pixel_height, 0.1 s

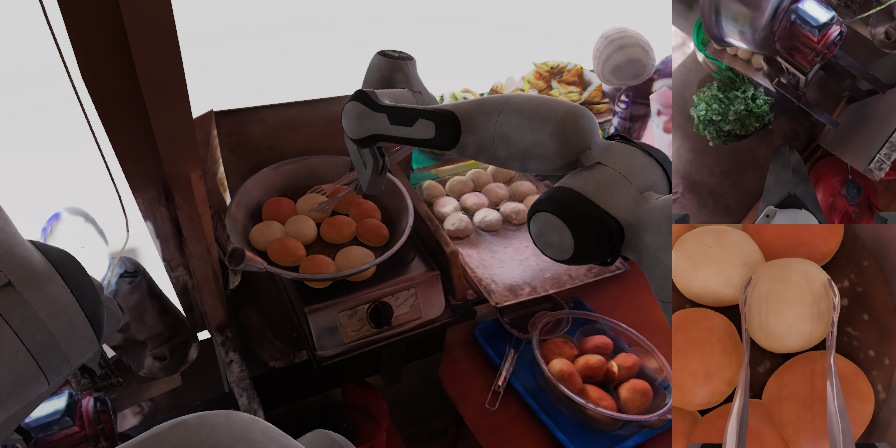R 44 760 970, -23 97 -5, -19 1 98, 49. L -307 576 342, 1 100 0, 50 0 87, 78. Camera 983, 0 67 74, 100 0 0

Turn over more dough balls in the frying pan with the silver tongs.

R354161275504499484499
